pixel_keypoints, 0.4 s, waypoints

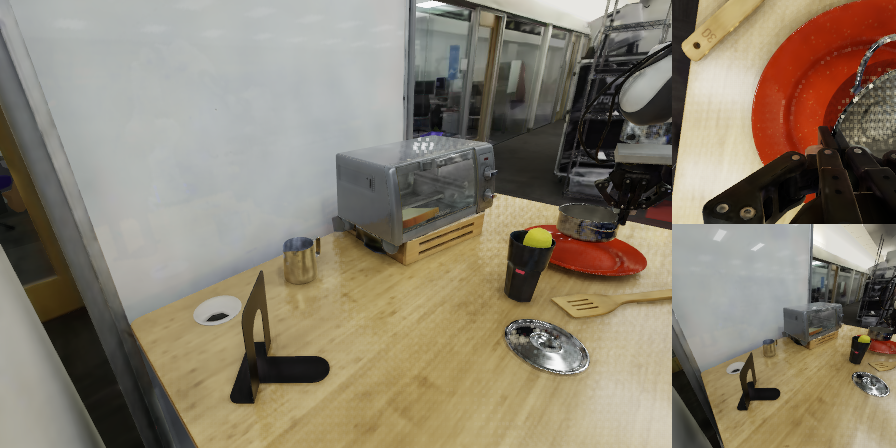R 630 -11 718, 6 91 41, -86 -16 49, 4. Camera 419, -3 -91 -41

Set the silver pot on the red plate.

R786444575774518573765515567
